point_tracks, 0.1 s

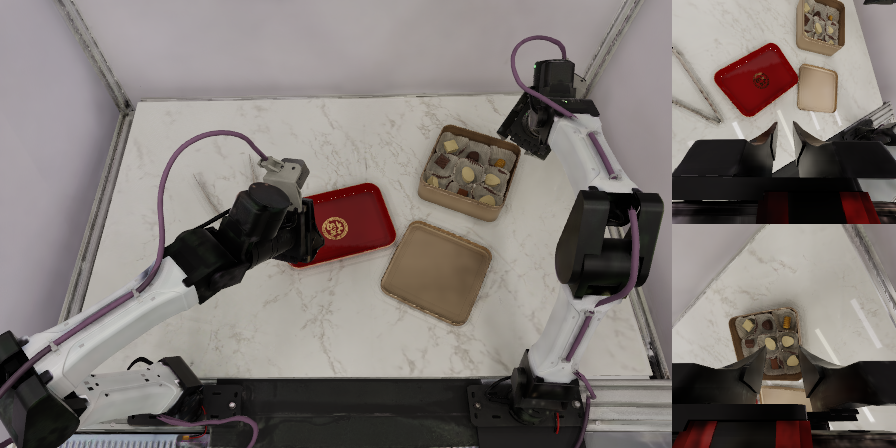R 371 -170 1019, 19 -14 97, 84 54 -9, 50. L -41 23 851, 49 -26 83, 87 16 -46, 24. Camera 955, -3 -50 -86
0: (529.4, 139.0, 0.903)
1: (503.7, 131.4, 1.022)
2: (533.6, 149.5, 1.016)
10: (269.3, 260.2, 0.751)
11: (322.9, 239.6, 0.841)
12: (300.9, 235.2, 0.861)

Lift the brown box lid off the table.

0: (539.8, 145.5, 0.871)
1: (504.0, 128.7, 0.982)
2: (534.0, 146.0, 0.989)
10: (294.8, 247.2, 0.764)
11: (341.9, 233.6, 0.860)
12: (319.7, 228.4, 0.878)
